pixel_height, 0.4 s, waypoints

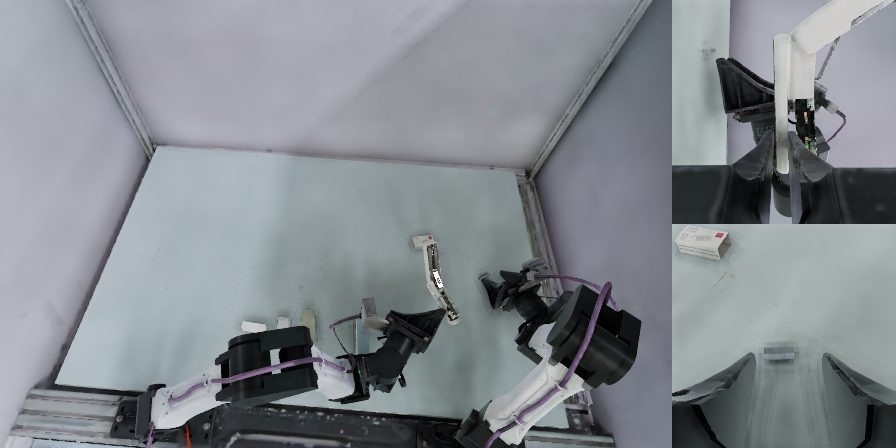R 411 900 432, -38 17 91, 92 -2 39, 50. L 234 825 309, 54 -1 84, -1 -100 -1, 9. Camera 938, 2 84 54, 100 -2 0

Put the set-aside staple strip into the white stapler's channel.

R493281034500499501501 L437314113500500500491
